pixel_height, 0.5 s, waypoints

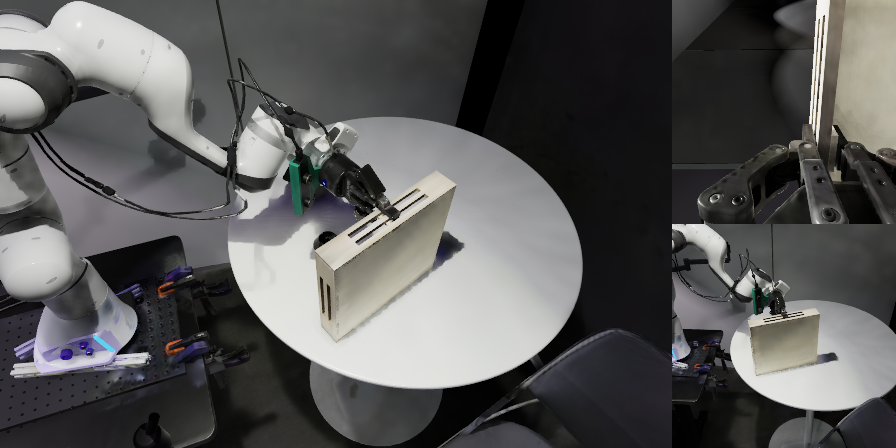R 99 561 505, 65 2 -76, 0 100 3, 15. Camera 837, 0 75 66, 100 0 0

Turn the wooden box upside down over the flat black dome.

R386219270498499502486
